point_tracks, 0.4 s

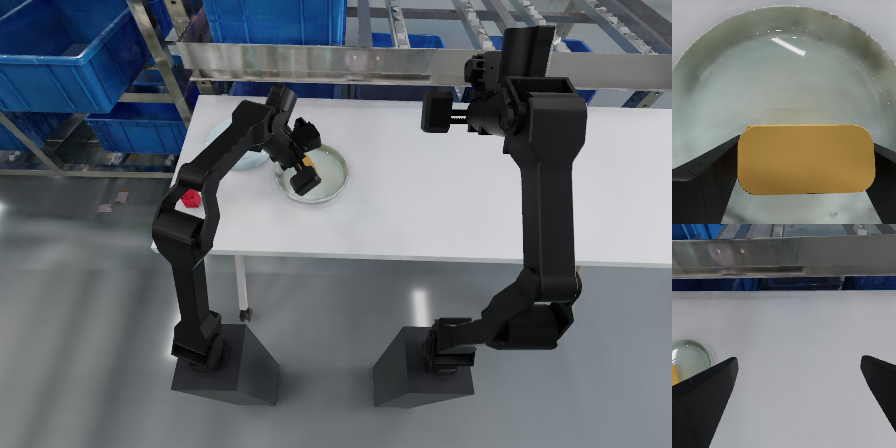R 229 -200 625, -3 -34 94, 100 0 4, 86. L -72 -128 867, 40 30 87, 44 77 -46, 70. Camera 718, 2 -50 -87
0: (495.7, 115.1, 0.513)
1: (435.2, 111.5, 0.624)
2: (494.0, 112.2, 0.627)
10: (281.1, 148.7, 0.763)
11: (314.6, 185.3, 0.846)
12: (299.7, 159.6, 0.888)

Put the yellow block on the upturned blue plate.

0: (495.7, 115.1, 0.512)
1: (435.2, 111.5, 0.623)
2: (494.0, 112.2, 0.627)
10: (280.9, 146.7, 0.757)
11: (312.4, 179.9, 0.846)
12: (301.7, 161.5, 0.876)
